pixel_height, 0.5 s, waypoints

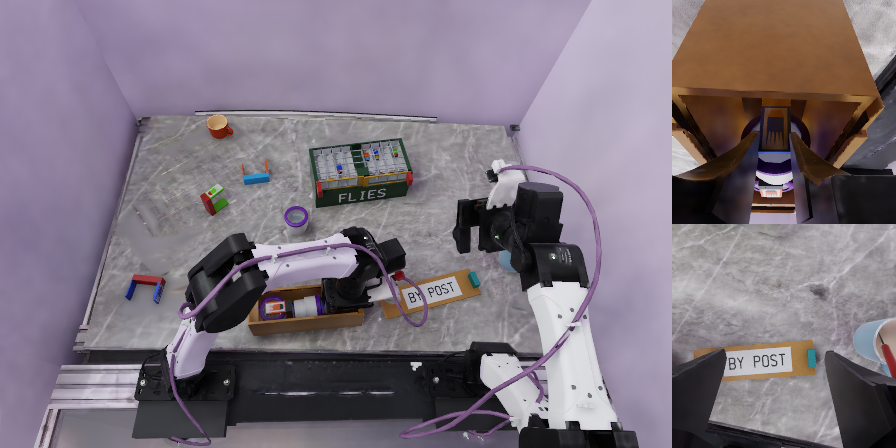R 300 726 419, -15 64 75, 98 0 19, 84. L 4 902 321, -9 100 -1, 16 0 -99, 26. Camera 965, 2 86 51, 100 -2 0

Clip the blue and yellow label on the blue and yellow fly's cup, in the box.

R477229240500500500500 L332298092500500499474
